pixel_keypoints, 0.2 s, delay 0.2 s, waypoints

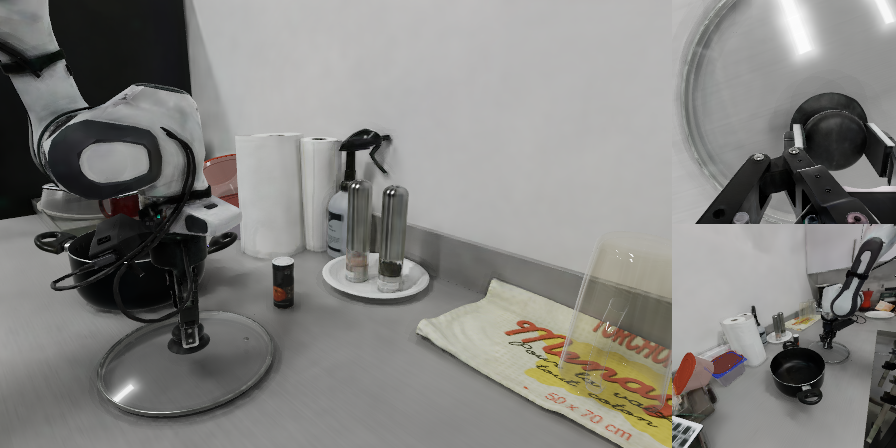R -218 158 624, -2 95 30, -41 -28 87, 47. Camera 399, 2 -95 -31

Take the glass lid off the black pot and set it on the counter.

R345547498356689469349634525
